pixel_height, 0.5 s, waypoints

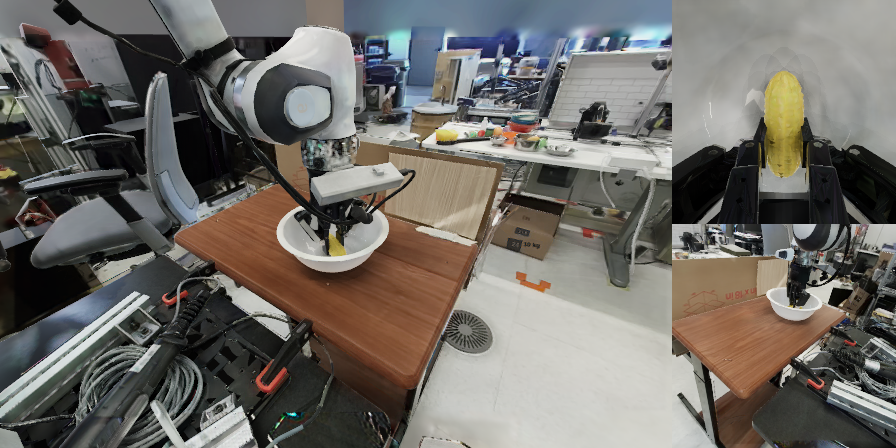R -20 324 427, -1 100 -2, 89 2 45, 27. Camera 349, -2 54 84, 100 4 0

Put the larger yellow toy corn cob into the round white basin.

R334245024502500498473
